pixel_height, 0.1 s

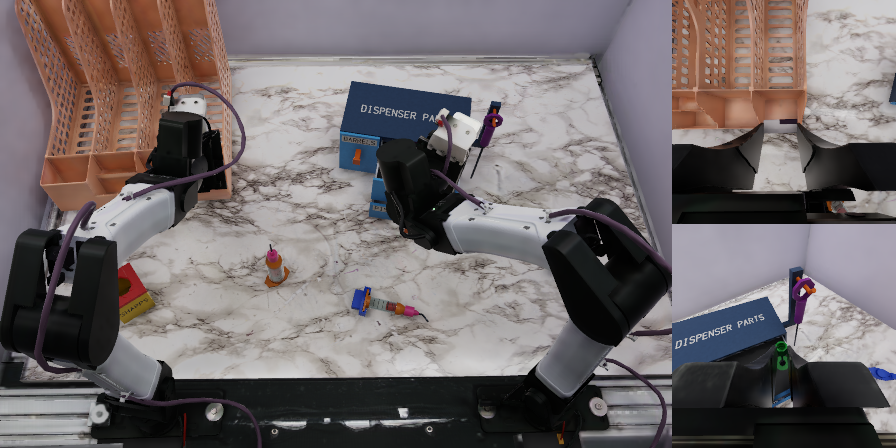R 204 767 571, 54 15 82, 83 1 -55, 17. L -238 822 581, -7 61 79, 100 0 9, 50. Camera 917, 1 87 50, 100 -1 0

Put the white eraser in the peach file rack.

R452158148500500500483 L201170095500499500459
